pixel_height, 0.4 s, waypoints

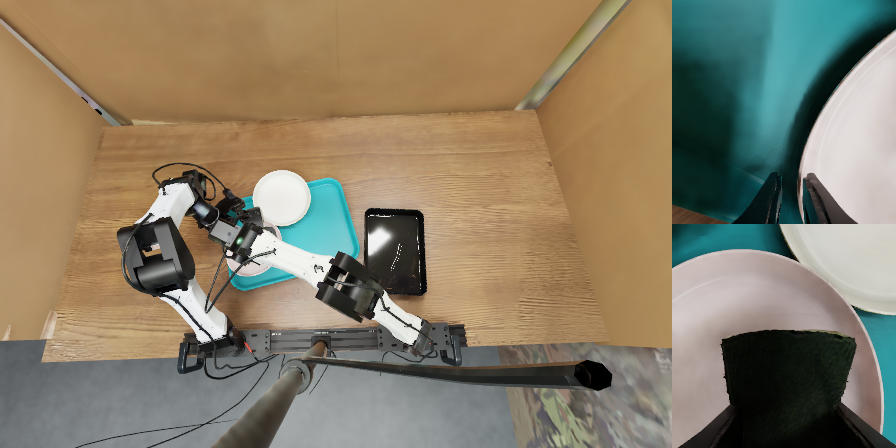R -224 855 245, -9 93 34, 96 -2 29, 40. L -342 909 290, 28 95 -16, 81 -32 -50, 9. Camera 940, -1 94 33, 100 2 0

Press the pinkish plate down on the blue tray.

R264242085500500500489 L235236022498501499491
